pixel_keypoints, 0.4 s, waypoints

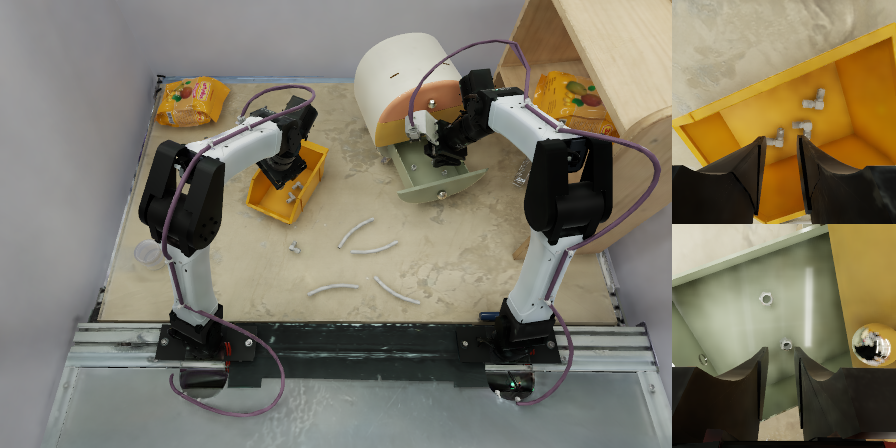R 234 -157 977, -50 22 83, 4 -96 28, 25. L -124 -108 978, -26 9 96, 75 -61 26, 33. Camera 879, -1 -46 -89

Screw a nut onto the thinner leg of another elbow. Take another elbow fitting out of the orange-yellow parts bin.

R638370498599410499598388497 L461406541464413536448427541
